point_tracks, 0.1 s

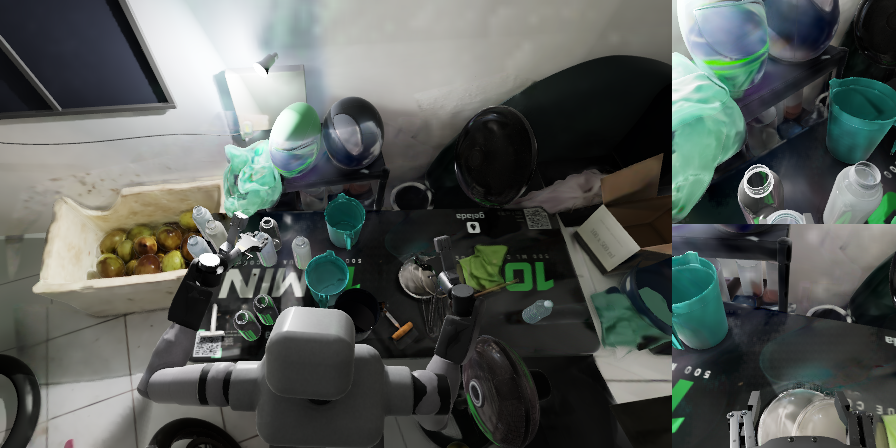R 313 105 1321, -17 -41 89, 98 -20 10, 70. L -265 45 1359, 41 -34 85, 87 44 -24, 35. Camera 1448, 0 -48 -87
0: (442.8, 273.4, 1.214)
1: (415.3, 257.6, 1.317)
2: (440.6, 252.1, 1.325)
10: (239.1, 250.4, 1.258)
11: (266.7, 240.2, 1.353)
12: (253.9, 233.2, 1.366)

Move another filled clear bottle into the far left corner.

10: (235.2, 250.6, 1.260)
11: (258.8, 238.2, 1.360)
12: (254.1, 235.7, 1.364)
